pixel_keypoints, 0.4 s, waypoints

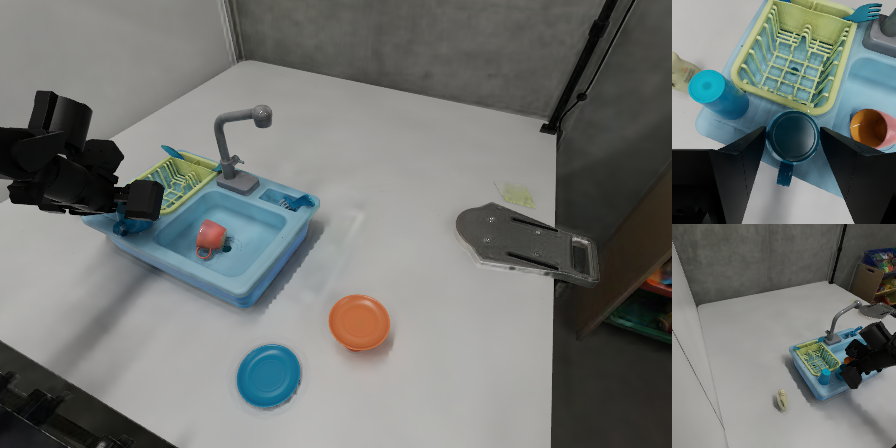R -370 -27 636, 4 21 98, 100 8 -6, 49. Camera 576, 1 -70 -71

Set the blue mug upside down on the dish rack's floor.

R242442489276472491310476491
